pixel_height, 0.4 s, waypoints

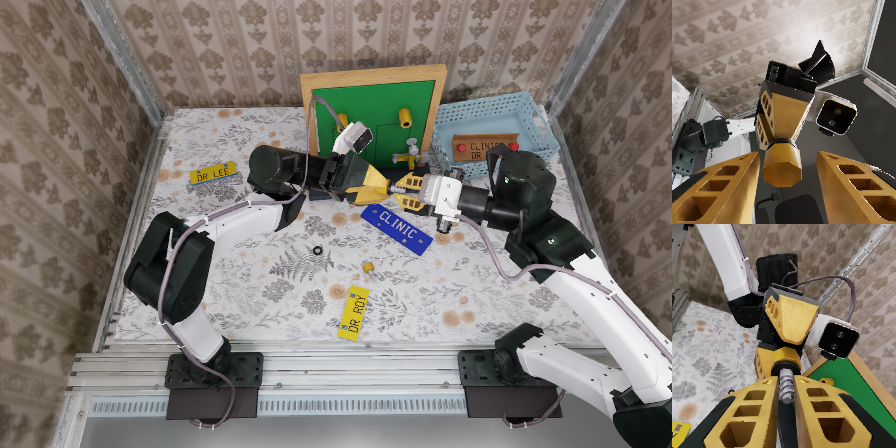R 89 586 395, -92 16 37, 23 -56 80, 10. L 57 586 400, 91 -16 -38, -25 -94 -22, 44. Camera 950, -3 87 49, 100 3 0

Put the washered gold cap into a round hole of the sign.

R402190364500500500490 L381187360497500502501
